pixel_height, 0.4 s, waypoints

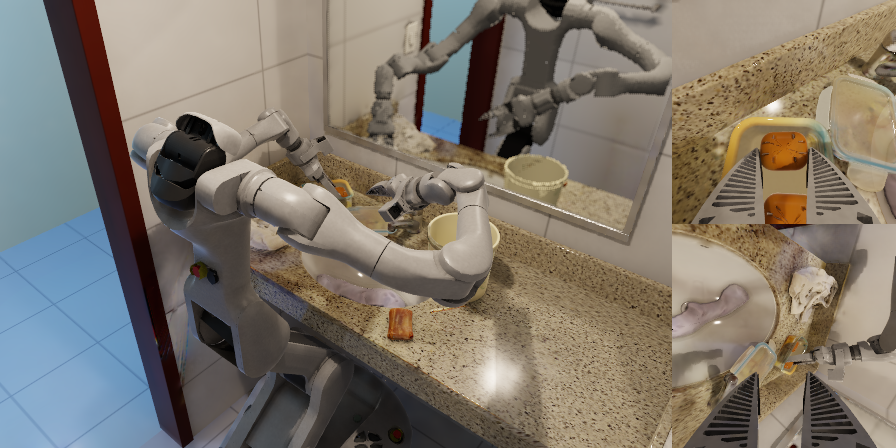R 117 858 1366, -41 58 71, -59 -76 27, 59. L -1 1038 1713, 54 83 15, 27 -1 -96, 63. Camera 1087, 0 56 83, 100 0 0

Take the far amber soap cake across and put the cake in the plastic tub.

R378201229500500500501 L336179110506493481495
